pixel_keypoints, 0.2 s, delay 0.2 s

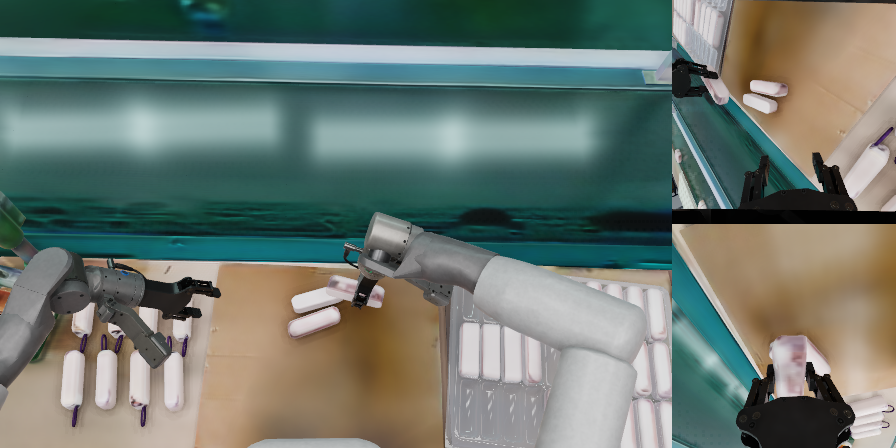R 45 125 1144, -16 41 90, -26 86 -44, 37. L -237 143 1099, 66 22 72, -65 65 40, 54. Camera 1197, 1 -45 -89

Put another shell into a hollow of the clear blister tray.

R592569497580590493571599509 L312603500358636501383598499
